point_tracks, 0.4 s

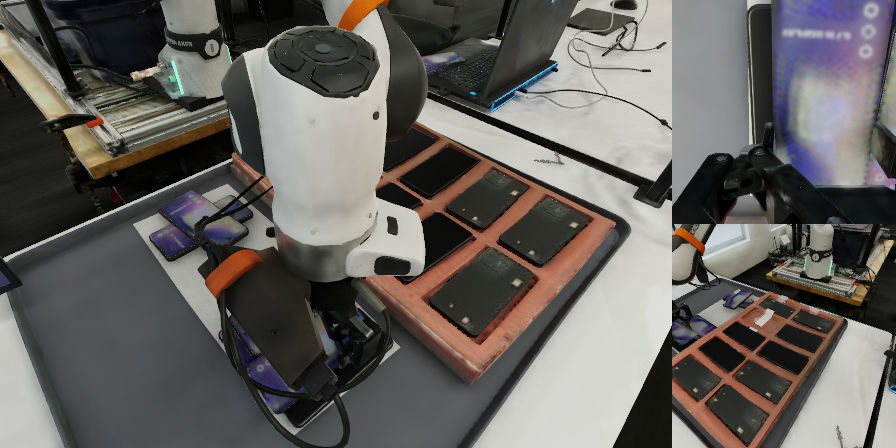R -13 142 471, -2 72 69, -67 -52 53, 69. Camera 466, 2 -72 -69
0: (325.5, 278.6, 0.388)
1: (350.6, 365.1, 0.448)
2: (303.5, 315.7, 0.495)

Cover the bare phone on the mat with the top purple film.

0: (339.4, 285.8, 0.393)
1: (359.1, 367.7, 0.455)
2: (316.8, 323.5, 0.497)
